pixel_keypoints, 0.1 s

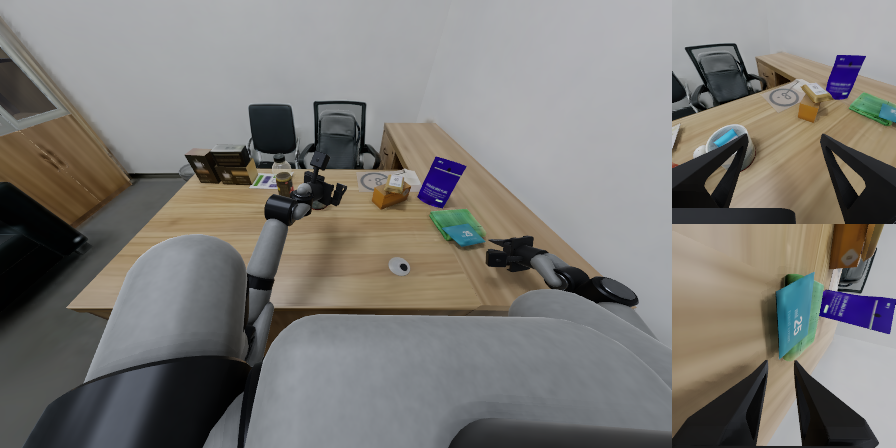R 527 73 632, -14 -18 97, -10 -98 -19, 31. L -9 -134 627, 55 -37 75, 82 42 -39, 89. Base. Camera 553, 1 -69 -72

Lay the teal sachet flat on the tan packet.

R691565534651555529653529523 L474453500512450497483431503
